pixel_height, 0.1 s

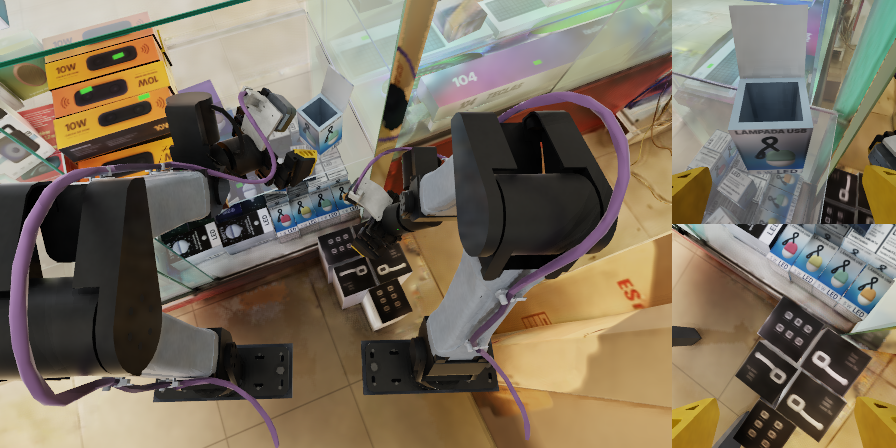R 78 711 259, -43 89 16, 54 11 83, 75. L -65 539 359, 69 41 59, 65 -1 -76, 86. Camera 1116, 1 94 35, 100 -1 0

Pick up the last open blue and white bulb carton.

R372226429495497509501 L290136569500497503501
